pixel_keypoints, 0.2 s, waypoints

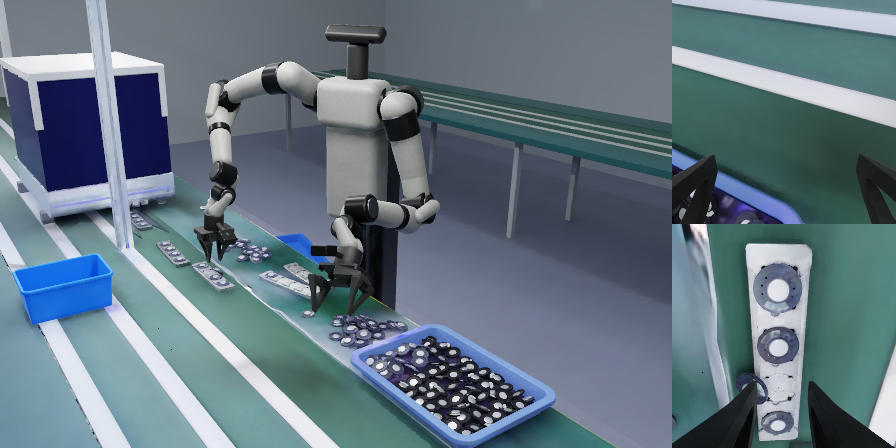R -355 97 1919, -5 95 31, -82 14 -55, 32. L -6 176 1384, -29 87 -41, -81 1 58, 89. Base. Camera 825, 0 -94 -34

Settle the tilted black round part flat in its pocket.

R384488511388547506375548508 L513549500477622500518628500 B500500500
